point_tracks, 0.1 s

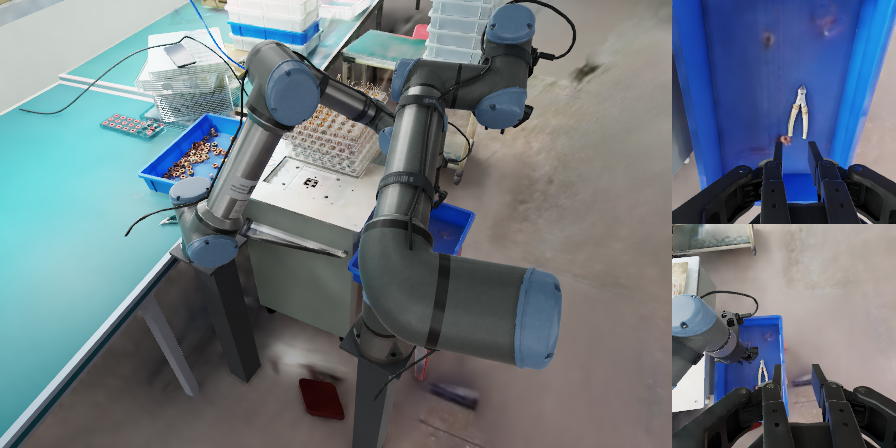R 364 -224 994, 25 34 91, 86 36 -37, 30. L 268 -34 1361, 0 82 57, 92 23 -33, 25. Camera 962, 0 -71 -70
0: (500.5, 93.8, 0.885)
1: (484.9, 122.8, 1.003)
2: (506.9, 128.9, 0.984)
10: (426.4, 179.4, 1.293)
11: (429.1, 214.8, 1.354)
12: (414.8, 211.6, 1.368)

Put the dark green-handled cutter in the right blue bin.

0: (500.4, 93.9, 0.885)
1: (484.9, 122.9, 1.003)
2: (506.7, 128.9, 0.985)
10: (405.1, 166.9, 1.272)
11: (409.7, 202.7, 1.336)
12: (394.7, 201.0, 1.346)
